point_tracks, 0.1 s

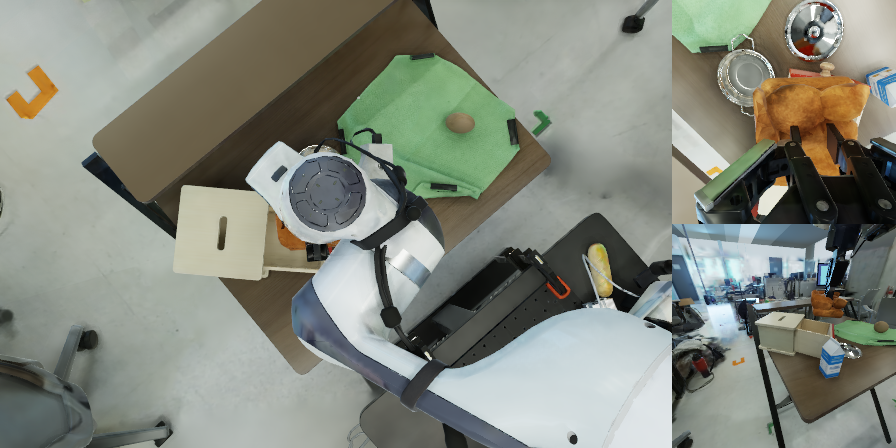R -37 -13 814, -8 4 100, 8 100 -3, 30. Camera 1003, 0 -8 -100
0: (314.9, 210.7, 0.695)
1: (310.4, 199.6, 0.815)
2: (313.0, 232.0, 0.813)

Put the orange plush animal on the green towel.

0: (334.6, 195.6, 0.702)
1: (326.8, 200.4, 0.822)
2: (331.0, 212.7, 0.820)
